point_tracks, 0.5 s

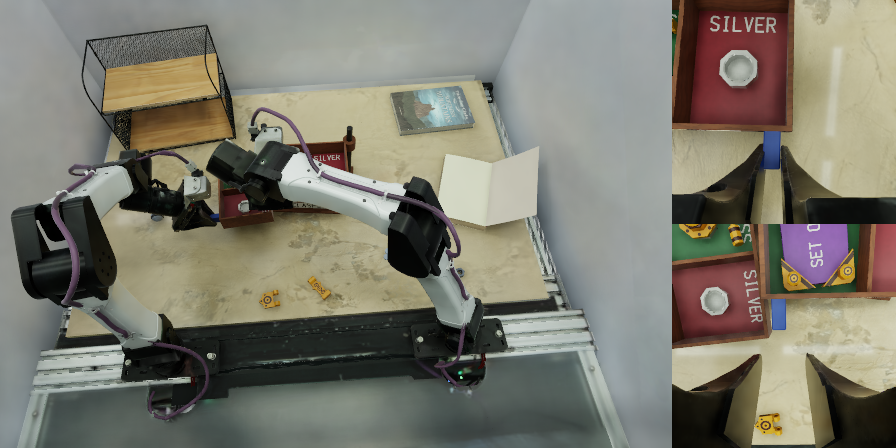R -133 -55 863, -5 -16 99, 100 -5 4, 38. L -288 -12 932, 80 14 59, 19 86 -47, 12. Camera 902, -1 -47 -88
0: (267.3, 204.7, 0.744)
1: (260.7, 199.0, 0.861)
2: (287.6, 197.8, 0.864)
10: (157.7, 210.3, 0.862)
11: (212.6, 224.7, 0.925)
12: (212.0, 212.8, 0.940)

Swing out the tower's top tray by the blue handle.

0: (266.2, 204.7, 0.756)
1: (262.7, 197.4, 0.874)
2: (289.0, 196.5, 0.873)
10: (157.7, 210.3, 0.862)
11: (212.5, 222.4, 0.927)
12: (212.1, 215.0, 0.937)
